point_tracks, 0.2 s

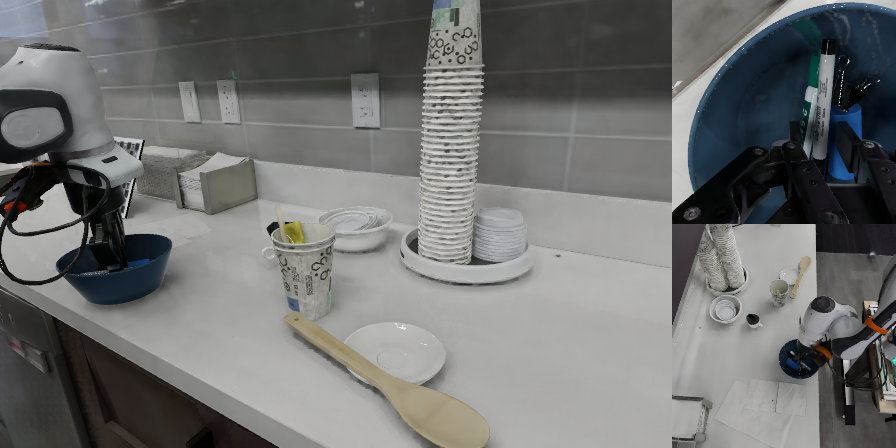R -363 72 753, 1 87 49, -29 -47 84, 31. Camera 341, -6 -94 -33
0: (98.9, 202.7, 0.694)
1: (116.4, 275.8, 0.731)
2: (120.0, 258.9, 0.774)

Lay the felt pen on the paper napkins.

0: (100.1, 203.5, 0.695)
1: (118.0, 271.2, 0.745)
2: (119.3, 264.6, 0.762)
